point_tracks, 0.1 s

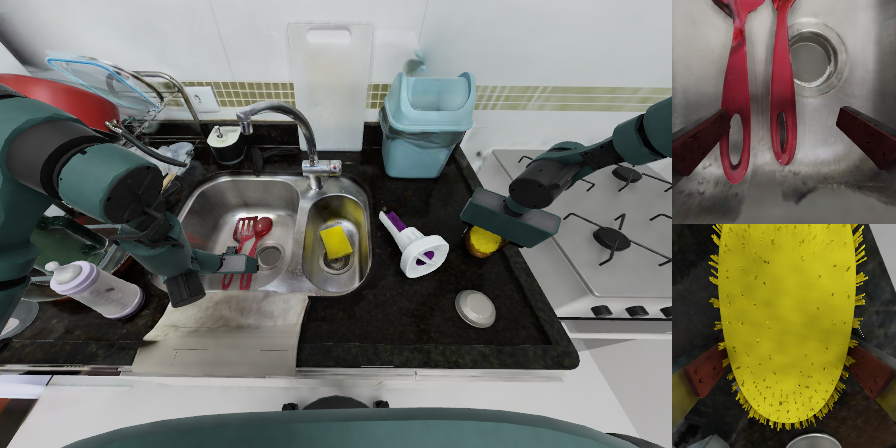R 372 38 578, 13 48 87, 82 44 -36, 71. L -292 136 702, 4 26 96, 100 -3 -3, 86. Base. Head 0 52. Camera 512, 0 -62 -78
0: (507.9, 214.8, 0.474)
1: (464.6, 230.9, 0.595)
2: (502.5, 247.7, 0.562)
10: (220.4, 264.7, 0.586)
11: (258.0, 267.7, 0.700)
12: (224.1, 268.6, 0.704)
base: (0.000, 0.000, 0.000)
head: (0.000, 0.900)

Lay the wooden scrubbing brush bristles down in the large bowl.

0: (511.4, 211.0, 0.465)
1: (474.8, 231.7, 0.578)
2: (496.5, 241.2, 0.560)
10: (220.5, 264.6, 0.587)
11: (257.9, 267.7, 0.701)
12: (224.3, 268.5, 0.704)
head: (0.000, 0.902)
